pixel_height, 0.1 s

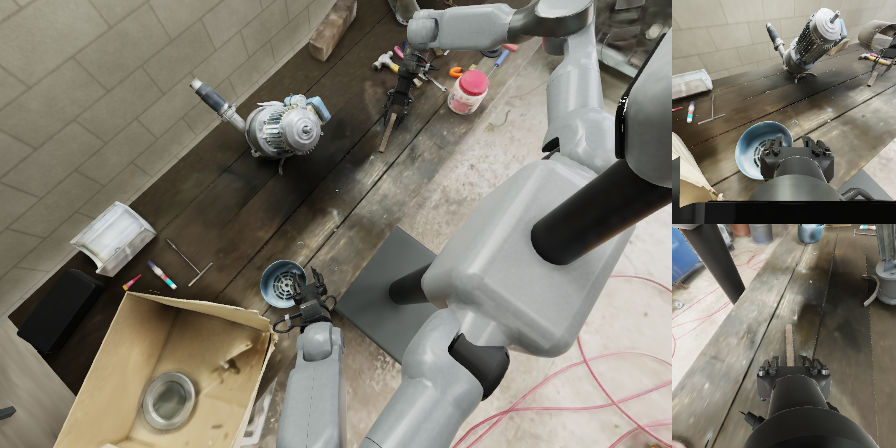R 201 926 659, -17 86 -48, -94 0 34, 46. L -97 870 115, -25 70 66, 93 0 36, 47. Camera 956, 0 96 29, 100 0 0

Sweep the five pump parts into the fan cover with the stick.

R391125027500500500499 L303271080500500500499
